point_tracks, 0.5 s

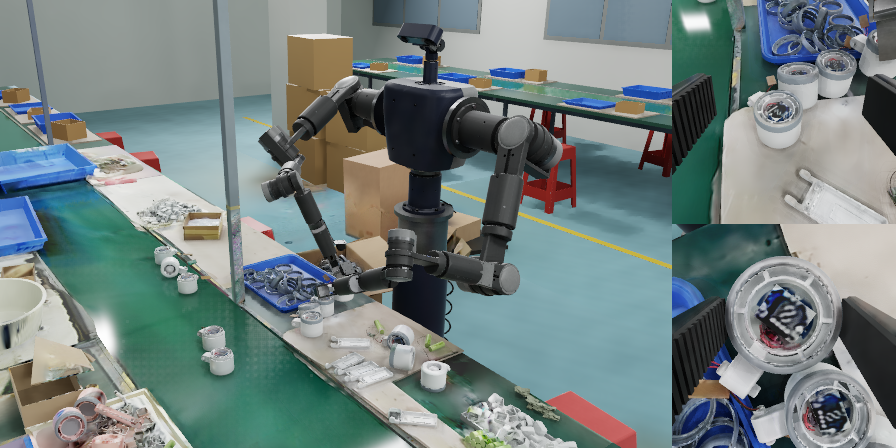R 18 166 1891, 37 84 39, 21 33 -92, 58. L -14 163 1648, -43 18 89, 88 -16 46, 73. Camera 892, 0 -94 -34
0: (326.7, 247.3, 1.844)
1: (339.4, 276.3, 1.927)
2: (345.5, 287.7, 1.855)
10: (351.9, 284.6, 1.541)
11: (346.5, 285.4, 1.669)
12: (313.6, 292.9, 1.626)

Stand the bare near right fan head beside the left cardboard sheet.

0: (322.8, 230.4, 1.821)
1: (338.9, 264.8, 1.876)
2: (338.8, 270.1, 1.841)
10: (351.9, 284.6, 1.541)
11: (346.7, 285.3, 1.669)
12: (313.4, 292.9, 1.626)
